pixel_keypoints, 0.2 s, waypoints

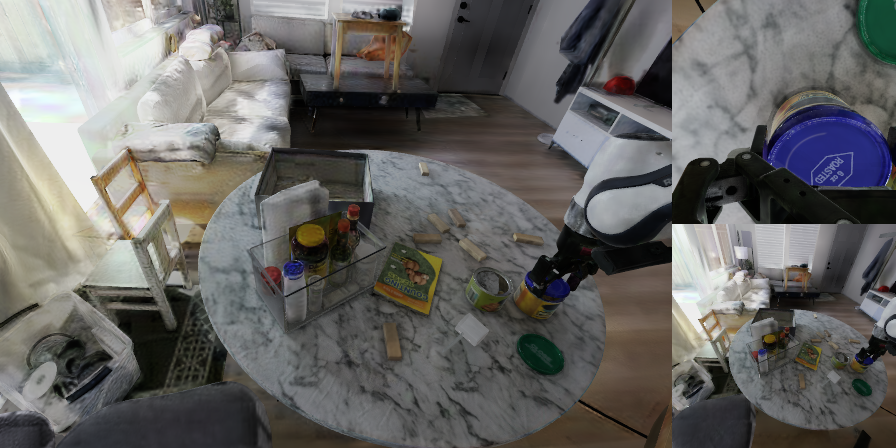R 470 147 705, -3 83 55, -97 12 -23, 85. Camera 596, 7 -77 -63

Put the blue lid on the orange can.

R739540504726599501702607514
